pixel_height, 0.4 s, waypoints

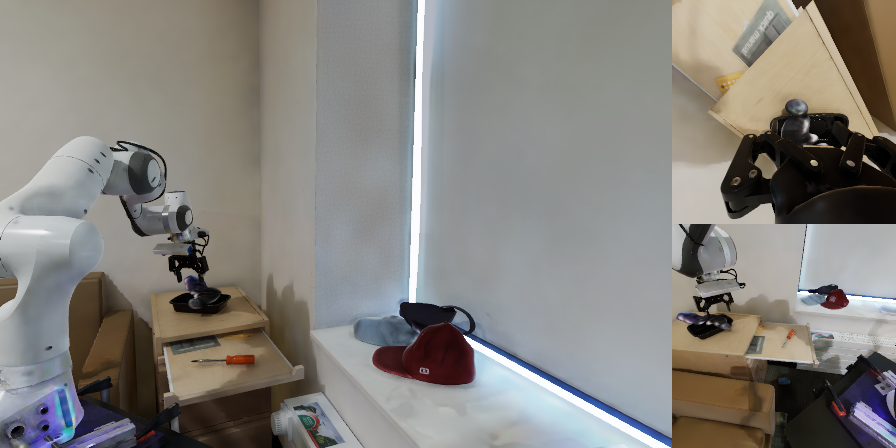R -537 416 1491, 8 99 14, -97 4 26, 90. Camera 558, 0 12 99, 100 -1 0

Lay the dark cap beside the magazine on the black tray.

R186274188497500500500
